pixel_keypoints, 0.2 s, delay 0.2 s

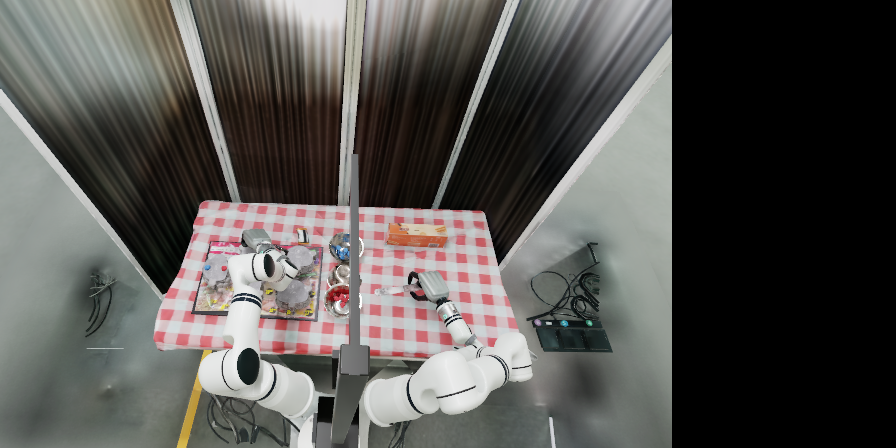R 258 223 1396, -75 26 61, -19 -96 19, 24, tips -22 100 110, -39 120 136, -35 88 77, -47 85 61, -66 89 51. L -281 102 1468, -2 55 83, -36 -78 51, 93, tips 9 76 135, 22 155 141, 29 86 94, 42 85 73, 60 88 60. Camera 1352, 2 -56 -83

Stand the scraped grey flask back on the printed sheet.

R605587500574600502573591498t500500500i500499500 L419518506421529501427560509t500500500i500500500
